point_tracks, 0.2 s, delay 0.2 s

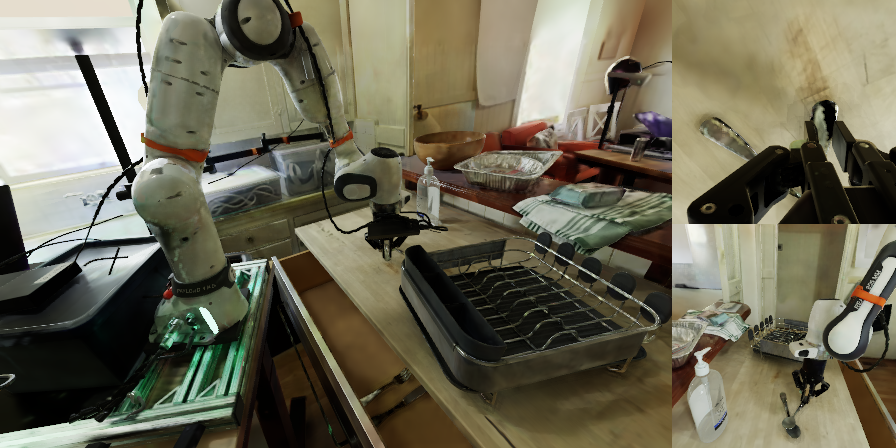R 163 95 891, 13 80 59, -99 10 9, 18. Camera 514, -11 -90 -43
0: (385.6, 223.7, 0.821)
1: (392.7, 252.9, 0.890)
2: (380.8, 253.9, 0.893)

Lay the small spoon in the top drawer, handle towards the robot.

0: (383.4, 219.1, 0.813)
1: (387.2, 249.5, 0.882)
2: (380.8, 250.0, 0.884)
